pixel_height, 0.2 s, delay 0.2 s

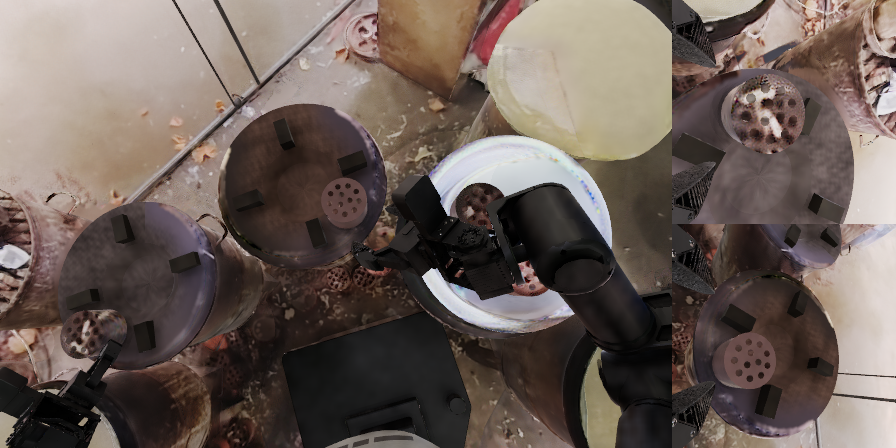R -3 670 127, -57 75 35, 68 17 72, 86. L -582 762 -130, -42 83 37, 66 0 75, 91. Camera 857, -10 98 19, 100 10 0

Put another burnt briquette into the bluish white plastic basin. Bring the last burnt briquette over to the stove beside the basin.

R357225095501532478506 L096358096500500500500
